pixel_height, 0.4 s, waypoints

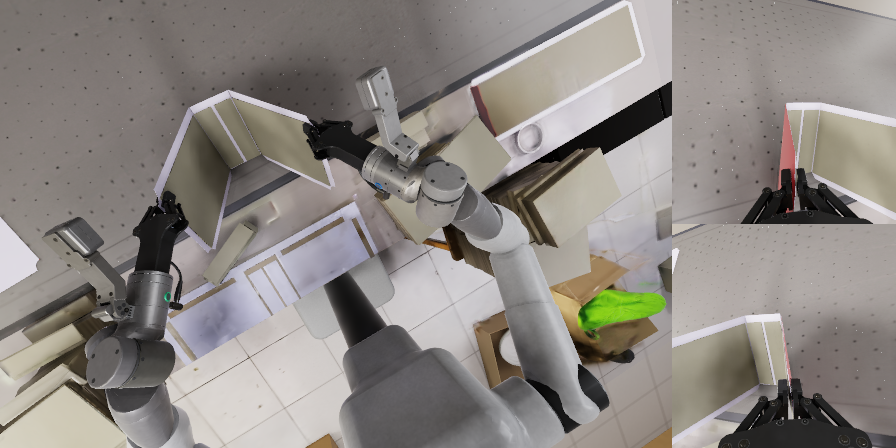R 57 555 80, -66 61 44, 73 39 55, 3. L -184 556 -40, 2 61 79, 87 -40 29, 5. Camera 810, 19 97 -17, 98 -19 0

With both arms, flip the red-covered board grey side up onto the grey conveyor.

R301111250498501500499 L156182250497499499498
